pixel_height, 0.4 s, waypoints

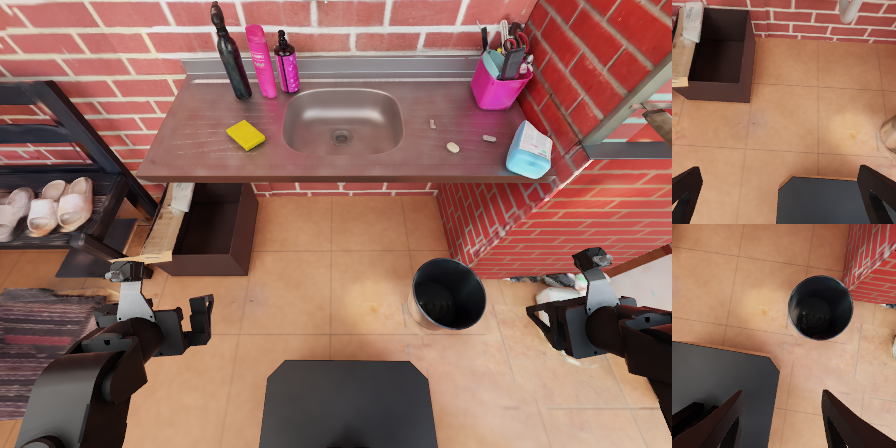R 341 458 105, -8 89 46, 99 1 16, 49. L -266 446 115, -4 74 67, 100 -1 6, 99. Base. Camera 598, -1 86 51, 100 1 0

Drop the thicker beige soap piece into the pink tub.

R547310140500500500499 L179303152 B520501499
